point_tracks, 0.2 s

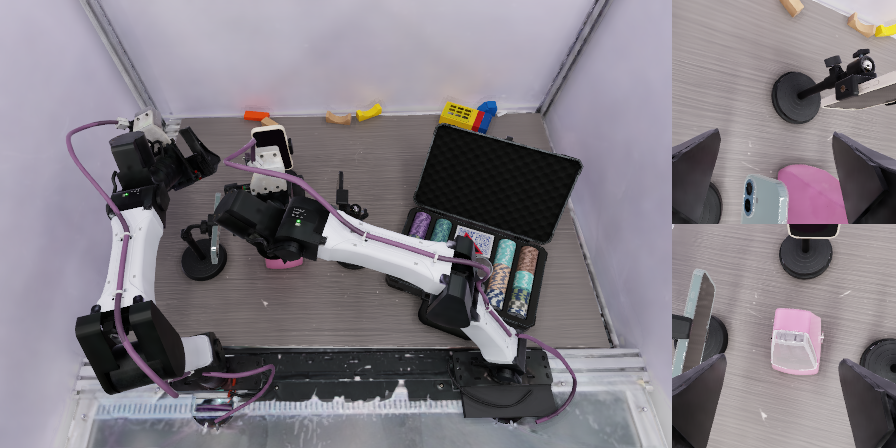R -133 -29 822, -22 -47 85, 97 -15 17, 86. L -298 -128 907, 12 -53 84, 90 -30 -32, 86. Camera 965, -3 -50 -87
0: (273.3, 239.9, 0.720)
1: (239.9, 212.9, 0.813)
2: (294.4, 205.1, 0.831)
10: (171.9, 190.1, 0.806)
11: (217.0, 155.6, 0.890)
12: (178.0, 172.5, 0.924)

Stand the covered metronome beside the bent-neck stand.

0: (276.5, 239.5, 0.687)
1: (237.1, 211.3, 0.775)
2: (293.9, 203.4, 0.800)
10: (172.0, 190.2, 0.806)
11: (217.1, 155.5, 0.890)
12: (177.9, 172.5, 0.924)
